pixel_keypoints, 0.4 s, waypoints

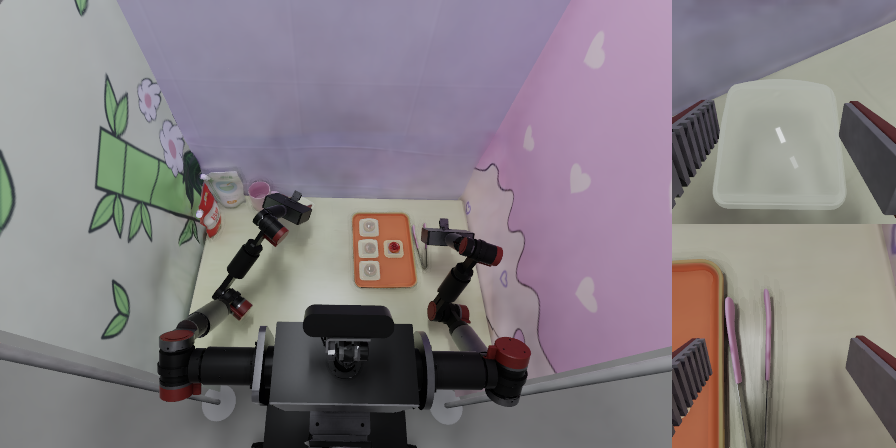R 346 29 1254, 1 -10 99, 100 5 -1, 70. L -126 -75 1334, 32 -19 93, 88 43 -21, 60. Camera 1220, 2 -49 -87

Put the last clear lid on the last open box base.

R609520500586512500612514500 L481490487506499477494480484
